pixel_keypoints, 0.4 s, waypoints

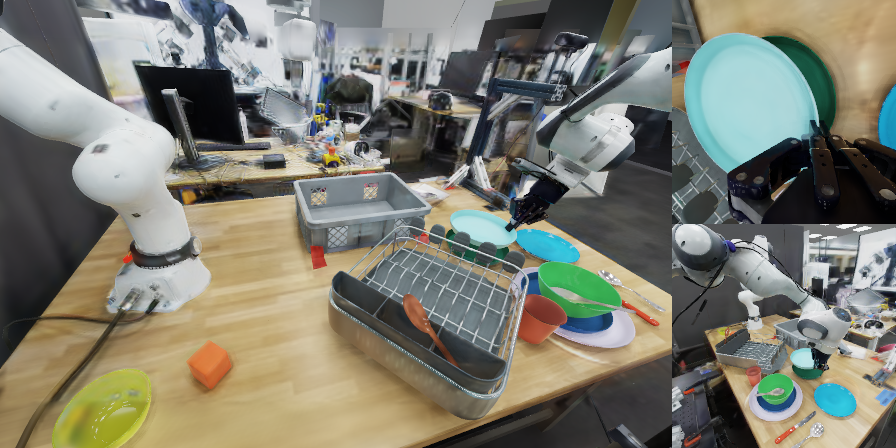R 529 10 817, -43 76 49, 90 34 27, 3. Camera 527, 3 -84 -55

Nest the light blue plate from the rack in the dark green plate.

R701463517669509517673512514
